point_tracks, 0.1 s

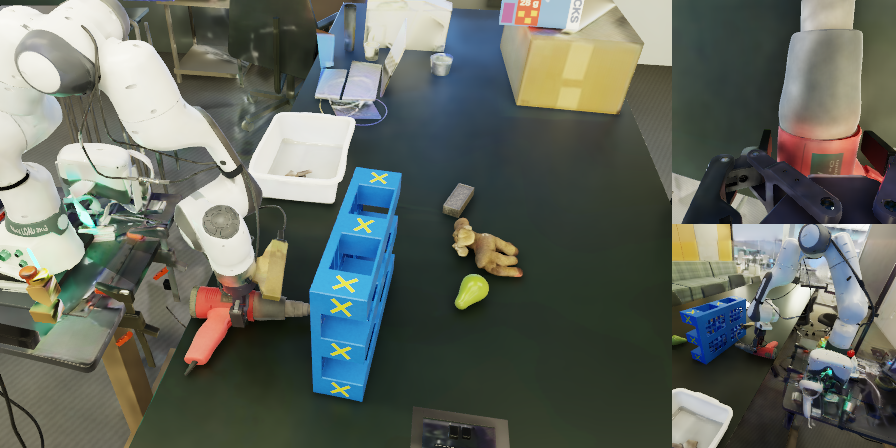R -205 191 1389, 2 57 82, -8 82 -57, 88. Camera 1062, 0 -77 -64
0: (239.8, 280.8, 1.290)
1: (251.5, 286.0, 1.419)
2: (243.8, 327.7, 1.358)

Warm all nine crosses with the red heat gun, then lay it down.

0: (240.6, 275.9, 1.276)
1: (251.9, 281.3, 1.405)
2: (243.7, 323.8, 1.343)
